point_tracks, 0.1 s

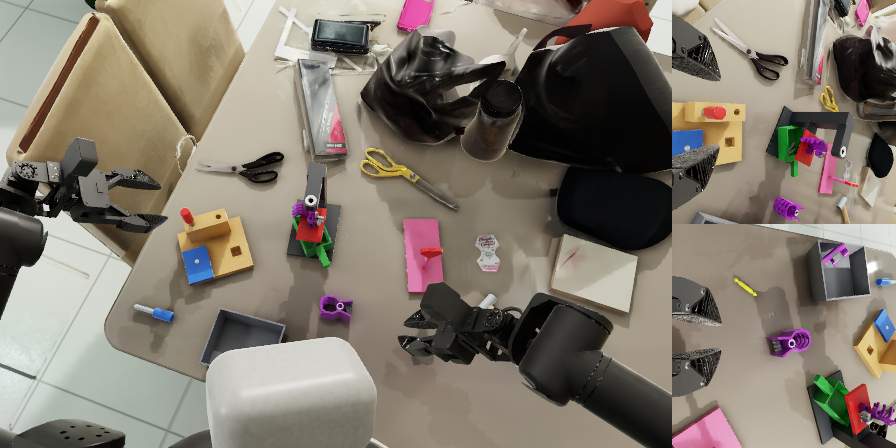R 130 200 1063, -53 12 84, 44 -81 39, 23. L -332 -40 1089, 71 6 70, 31 86 -39, 65. Camera 1164, 1 -42 -91
0: (451.1, 334.4, 0.962)
1: (401.4, 341.9, 1.054)
2: (410.4, 321.5, 1.071)
10: (98.6, 196.9, 1.004)
11: (165.9, 222.2, 1.072)
12: (157.3, 184.4, 1.106)

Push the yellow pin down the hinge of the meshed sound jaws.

0: (450.2, 333.3, 0.962)
1: (400.6, 340.9, 1.055)
2: (409.4, 319.9, 1.071)
10: (98.6, 196.9, 1.005)
11: (166.0, 222.6, 1.072)
12: (157.2, 184.1, 1.106)
